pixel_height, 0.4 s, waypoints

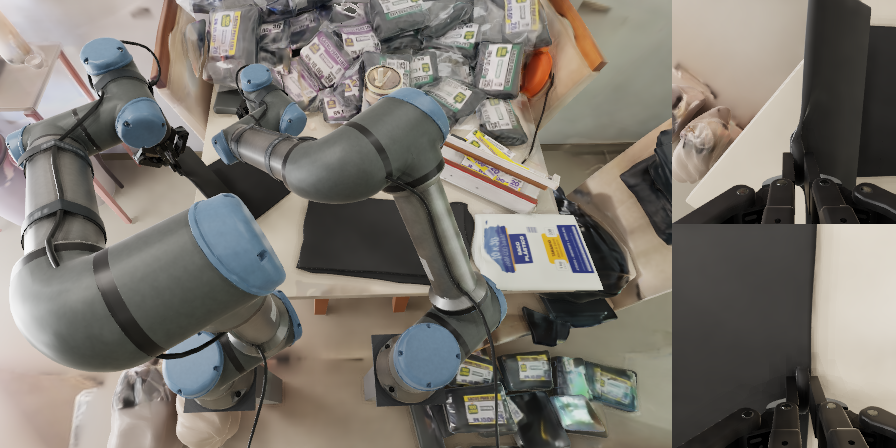R -187 942 721, 0 100 0, 73 0 68, 10. L -386 739 539, 0 100 0, 73 0 68, 8. Camera 964, 1 89 46, 100 -1 0

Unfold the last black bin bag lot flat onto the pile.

R273153042500500500490 L170168223500500500492
